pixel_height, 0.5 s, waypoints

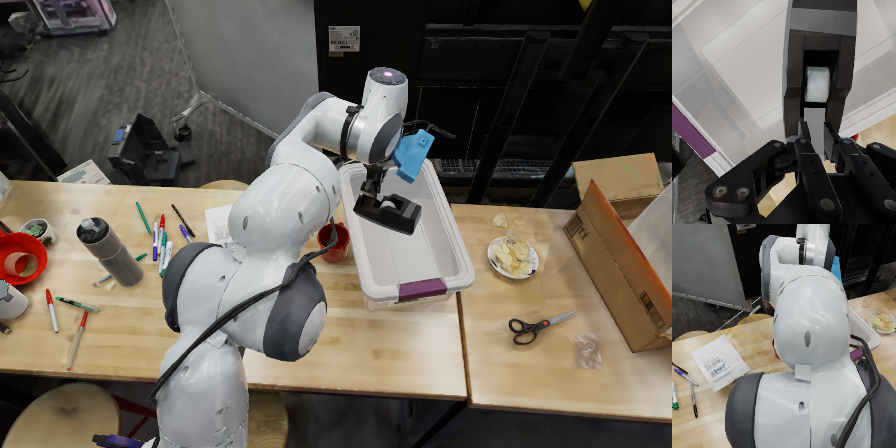R 94 812 667, 1 100 1, -43 2 -90, 19. Camera 1049, 0 82 58, 100 0 0

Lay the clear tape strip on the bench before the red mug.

R374188258498500501481
